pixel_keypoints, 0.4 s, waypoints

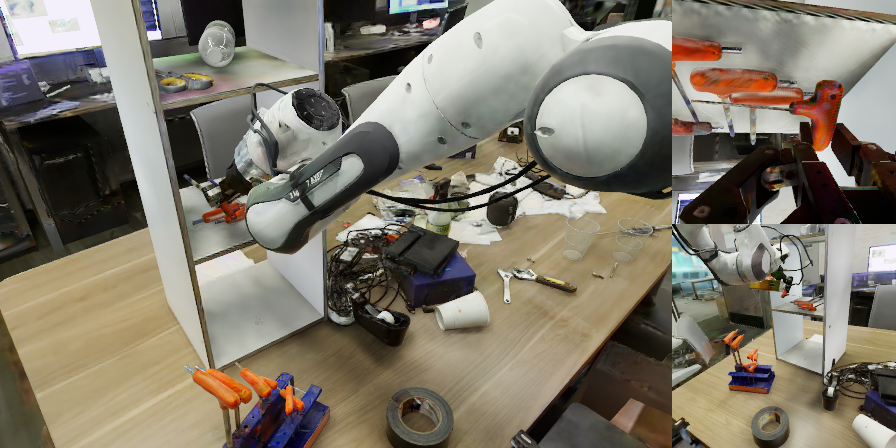R -211 -45 872, -53 31 79, -71 34 -61, 17. Camera 836, 0 -85 -53

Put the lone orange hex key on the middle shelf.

R399447537382478526373484538
